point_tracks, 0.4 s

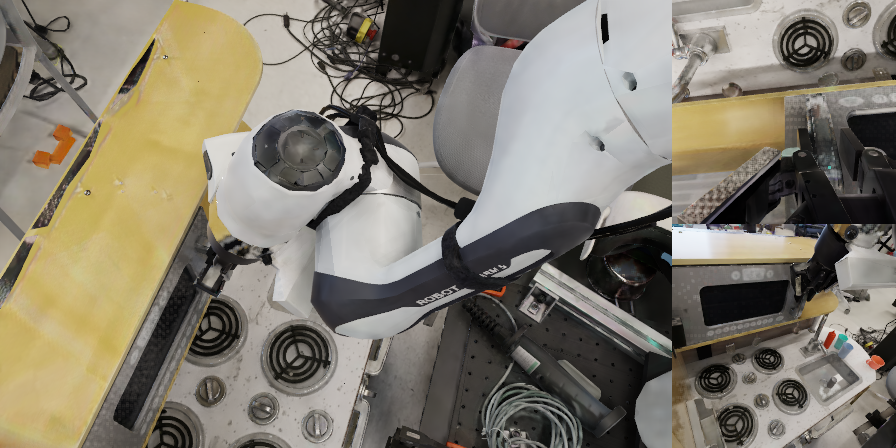R -144 45 755, -34 31 89, -41 80 -43, 28. Camera 1090, 0 -48 -88
0: (240.8, 231.0, 0.648)
1: (231.6, 244.0, 0.765)
2: (213.0, 275.1, 0.745)

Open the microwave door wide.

0: (257.6, 238.5, 0.644)
1: (241.2, 258.8, 0.755)
2: (233.2, 271.9, 0.747)
